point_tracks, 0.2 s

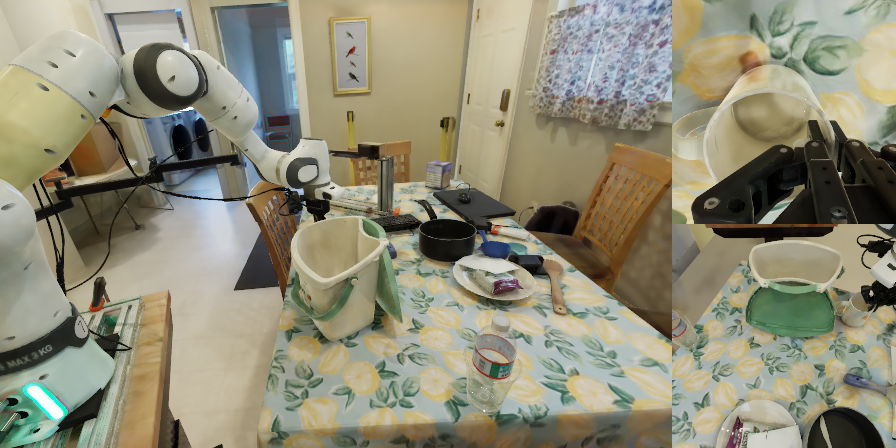R -48 60 1043, 6 90 43, -23 -41 88, 6. Camera 577, -6 -90 -43
0: (319.0, 209.2, 0.991)
1: (322.7, 243.4, 1.031)
2: (321.2, 239.8, 1.054)

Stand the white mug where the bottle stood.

0: (316.6, 195.3, 0.977)
1: (320.1, 230.1, 1.020)
2: (319.4, 227.6, 1.038)
